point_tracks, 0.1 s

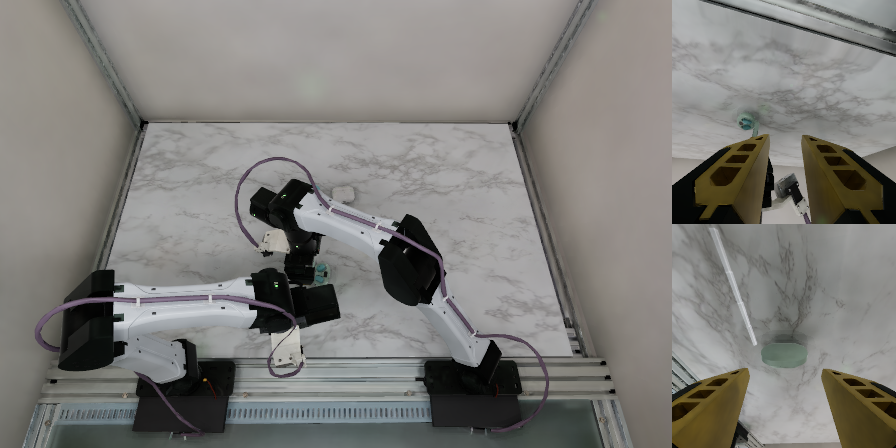R -63 89 970, 8 52 85, 12 -85 51, 75. L -107 184 868, -7 19 98, -98 18 -11, 31. Camera 956, 1 -50 -86
0: (301.0, 237.1, 0.868)
1: (305.5, 281.2, 0.946)
2: (311.9, 244.5, 0.994)
10: (281.5, 314.2, 0.750)
11: (272.3, 315.2, 0.865)
12: (296.7, 310.2, 0.871)

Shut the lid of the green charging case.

0: (302.6, 242.2, 0.885)
1: (306.3, 285.2, 0.963)
2: (312.9, 248.6, 1.011)
10: (281.6, 314.2, 0.750)
11: (272.4, 315.2, 0.865)
12: (296.8, 310.2, 0.871)
